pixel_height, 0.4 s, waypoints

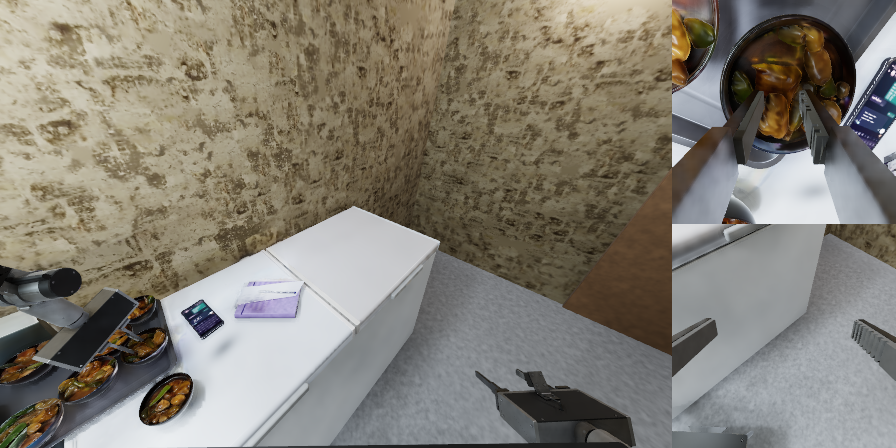R 386 576 257, -3 64 77, 100 0 4, 92. L -568 599 346, 5 97 24, 19 -24 95, 24. Base. Camera 679, 0 52 86, 100 1 0

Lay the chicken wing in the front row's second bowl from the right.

R501375103500500500500 L122337115497525506521 B500500500
